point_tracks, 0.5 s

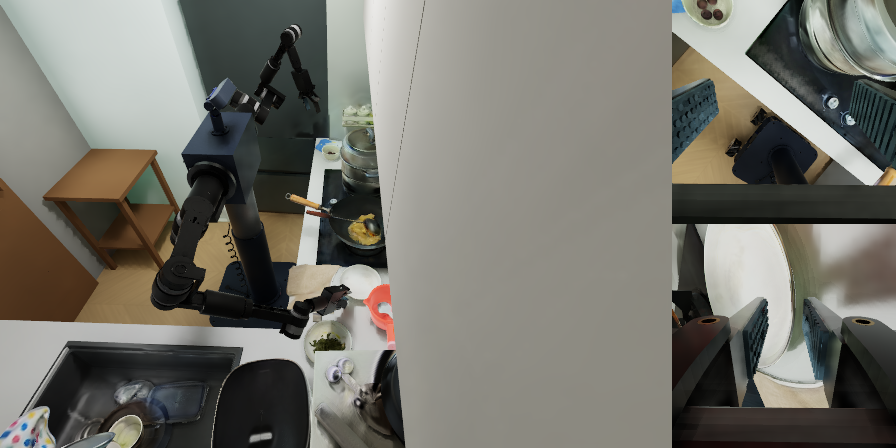R 43 291 1305, 43 9 90, -42 90 11, 24. L -115 -579 1643, 29 69 66, 60 40 -69, 84. Camera 1159, 0 -70 -72
0: (333.9, 298.9, 1.197)
1: (348.9, 290.6, 1.303)
2: (344.3, 300.1, 1.308)
10: (305.2, 88.3, 1.563)
11: (319.3, 112.7, 1.607)
12: (308.1, 109.4, 1.679)

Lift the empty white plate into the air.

0: (335.9, 297.8, 1.222)
1: (350.6, 289.6, 1.327)
2: (346.1, 298.8, 1.332)
10: (305.2, 88.3, 1.563)
11: (319.3, 112.7, 1.607)
12: (308.0, 109.4, 1.679)
